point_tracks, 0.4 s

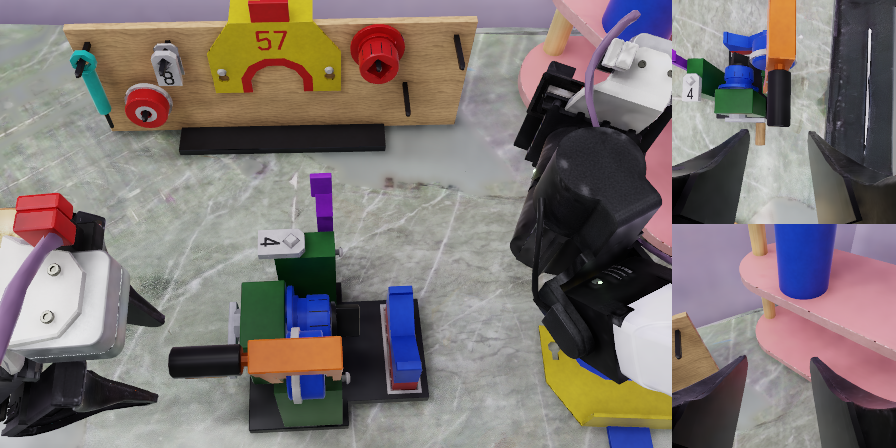R 236 -116 600, 40 -81 43, 92 36 -18, 51. L -124 84 412, 82 21 53, 4 90 -43, 49. Camera 706, -1 -51 -86
0: (556.6, 201.4, 0.548)
1: (552.3, 87.5, 0.606)
2: (626.9, 112.3, 0.594)
10: (-74.8, 332.1, 0.348)
11: (137.7, 410.5, 0.397)
12: (147.0, 304.0, 0.427)

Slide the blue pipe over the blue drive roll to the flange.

0: (576.3, 133.2, 0.561)
1: (585.1, 19.6, 0.607)
2: (660.3, 46.2, 0.591)
10: (-75.0, 332.4, 0.348)
11: (137.6, 410.2, 0.397)
12: (146.8, 304.6, 0.426)
